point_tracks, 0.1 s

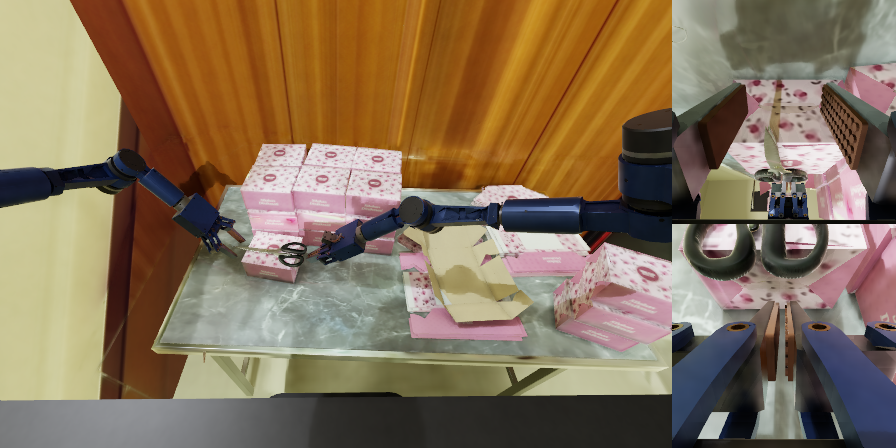R -65 94 820, -70 37 61, 19 -72 66, 4. L -287 67 838, 55 63 54, 18 -72 67, 49. Base. Camera 720, 0 -68 -73
0: (343.6, 243.0, 0.748)
1: (312.0, 260.6, 0.813)
2: (314.1, 253.9, 0.828)
10: (203.2, 220.5, 0.774)
11: (241.2, 238.2, 0.861)
12: (231.5, 256.8, 0.815)
base: (0.000, 0.000, 0.000)

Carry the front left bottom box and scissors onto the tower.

0: (341.7, 244.1, 0.752)
1: (310.4, 261.5, 0.816)
2: (312.5, 254.8, 0.832)
10: (205.9, 222.2, 0.779)
11: (243.6, 239.4, 0.867)
12: (233.9, 258.3, 0.820)
